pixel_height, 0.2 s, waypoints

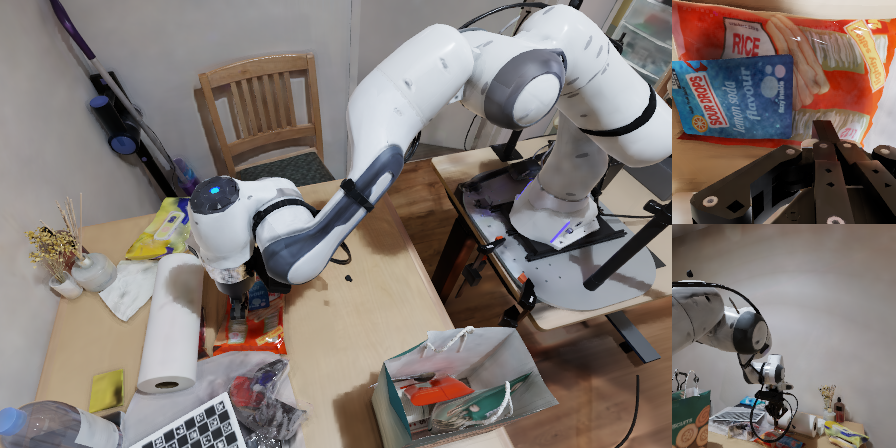R -198 696 344, -8 100 0, 14 1 -99, 0. Camera 788, 0 77 64, 100 0 0

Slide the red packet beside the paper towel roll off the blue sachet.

R243307089500500500500
